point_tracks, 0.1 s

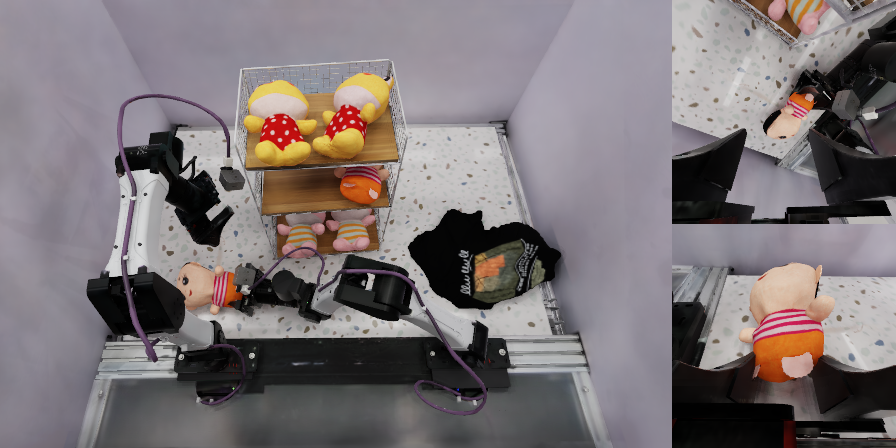R -274 176 983, -98 -9 16, 14 -92 37, 64. L -293 6 861, 34 35 87, 57 67 -48, 88. Camera 980, -1 -47 -88
0: (275.5, 296.3, 0.964)
1: (227.7, 306.7, 0.968)
2: (235.7, 275.4, 0.999)
10: (170.7, 206.5, 0.756)
11: (218.3, 243.0, 0.835)
12: (199.4, 211.5, 0.887)

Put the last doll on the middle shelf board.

0: (274.2, 293.4, 0.941)
1: (227.2, 296.2, 0.952)
2: (231.4, 279.7, 0.968)
10: (169.9, 196.2, 0.761)
11: (219.4, 232.0, 0.838)
12: (199.3, 202.8, 0.892)
